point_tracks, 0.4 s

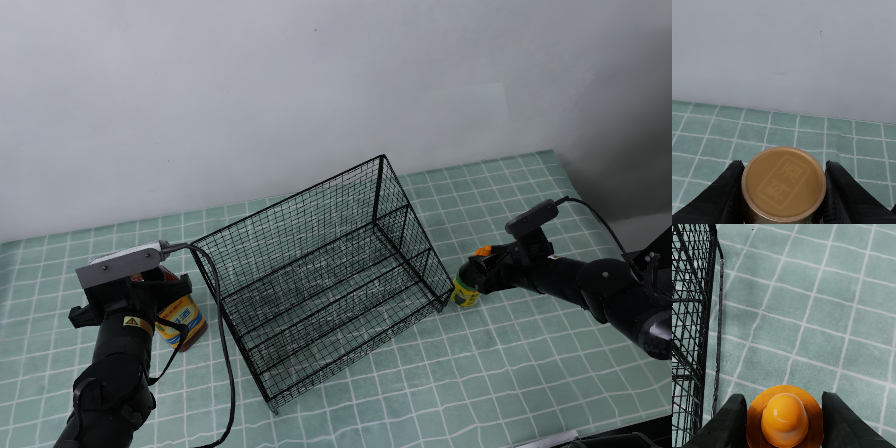R 249 56 736, -37 -11 92, 86 -42 29, 30. L -277 62 610, -29 -47 83, 95 -28 17, 32. Camera 790, 0 -56 -83
0: (541.4, 272.4, 0.625)
1: (472.7, 264.2, 0.729)
2: (495.6, 251.0, 0.744)
10: (127.9, 325.8, 0.510)
11: (156.2, 263.3, 0.615)
12: (117.9, 274.3, 0.606)

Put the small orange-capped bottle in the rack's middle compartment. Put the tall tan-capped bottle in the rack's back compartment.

0: (541.3, 272.2, 0.626)
1: (479.6, 260.0, 0.734)
2: (488.7, 254.8, 0.739)
10: (128.3, 324.6, 0.512)
11: (144.7, 266.4, 0.614)
12: (130.0, 270.5, 0.611)
